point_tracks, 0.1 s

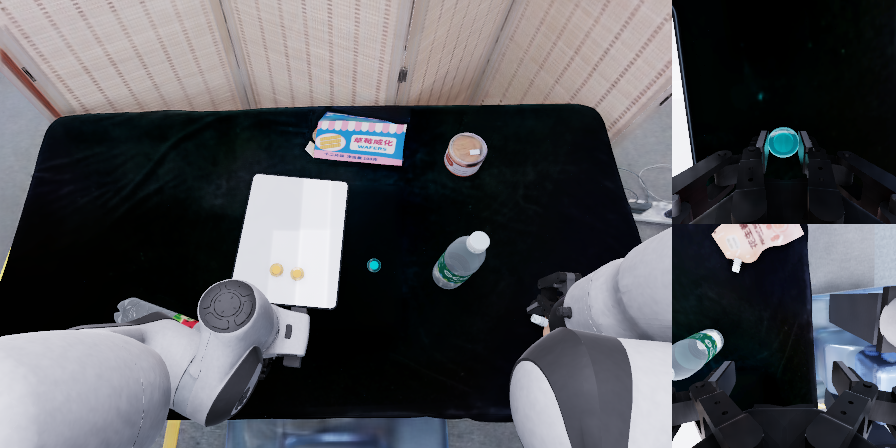R 261 157 532, 2 43 90, -10 90 -42, 85. L -128 237 805, 1 42 91, -10 90 -42, 27. Camera 857, -1 -39 -92
0: (590.3, 327.7, 0.424)
1: (535.7, 306.1, 0.554)
2: (544.4, 390.3, 0.510)
10: (258.7, 335.5, 0.696)
11: (268.0, 359.0, 0.795)
12: (271.9, 334.3, 0.814)

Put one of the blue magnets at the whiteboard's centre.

10: (250.7, 332.9, 0.669)
11: (262.8, 348.7, 0.775)
12: (264.7, 337.6, 0.783)
